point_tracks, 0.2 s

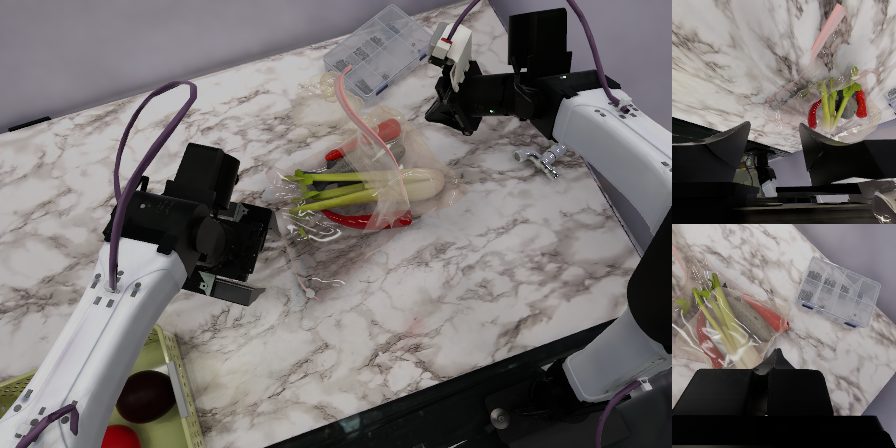R 157 -182 705, -72 -16 68, 43 -87 25, 0. L -111 54 643, 9 19 98, 24 -96 17, 80. Camera 743, -1 -33 -95
0: (504.0, 111.8, 0.623)
1: (429.8, 117.7, 0.702)
2: (434.4, 107.9, 0.707)
10: (235.8, 249.6, 0.526)
11: (270.5, 228.3, 0.651)
12: (252.3, 293.3, 0.635)

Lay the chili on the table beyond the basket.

0: (501.2, 116.5, 0.626)
1: (427.1, 124.6, 0.704)
2: (431.5, 115.0, 0.710)
10: (257.0, 233.4, 0.538)
11: (288.9, 214.9, 0.663)
12: (275.6, 280.0, 0.646)
